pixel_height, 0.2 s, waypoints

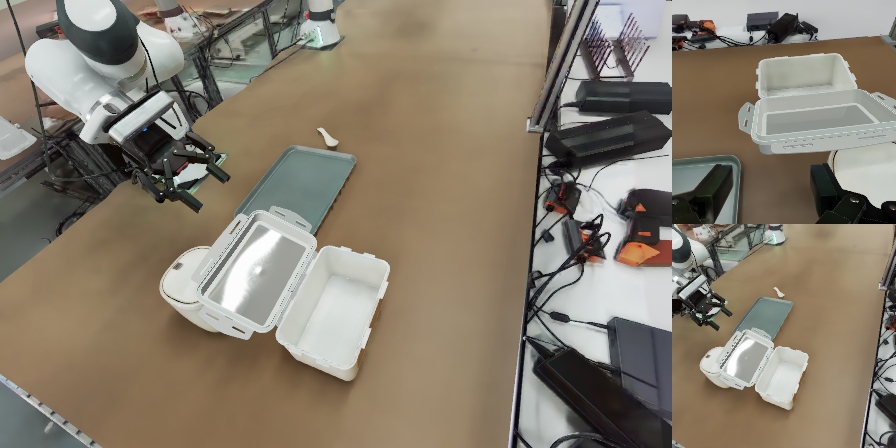R -293 424 466, 67 67 -32, -46 3 -89, 64. Camera 645, -9 76 65, 99 11 0

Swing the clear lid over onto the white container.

R206198208498504503500
